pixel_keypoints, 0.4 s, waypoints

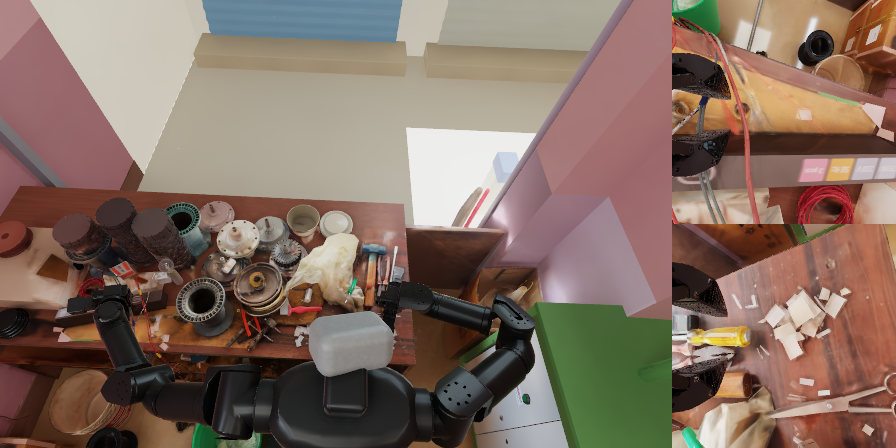R 192 307 1371, 4 32 95, -97 -21 12, 45. L -763 343 1324, -32 49 81, -22 -87 44, 33. Camera 1377, 2 -54 -84

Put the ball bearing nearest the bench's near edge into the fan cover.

R554616500560626500540618500 L287630517292637513292654517
